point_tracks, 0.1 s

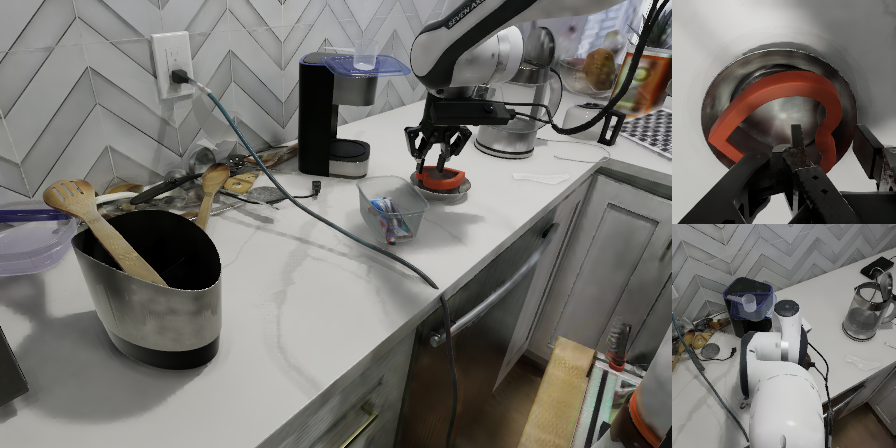R 202 -122 958, -8 78 62, -98 5 -18, 41. Camera 455, 5 -85 -52
0: (442.5, 115.2, 0.884)
1: (443.4, 166.8, 0.964)
2: (416.5, 167.6, 0.953)

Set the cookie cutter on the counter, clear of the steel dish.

0: (439.1, 121.7, 0.896)
1: (440.2, 171.5, 0.978)
2: (413.4, 172.4, 0.967)
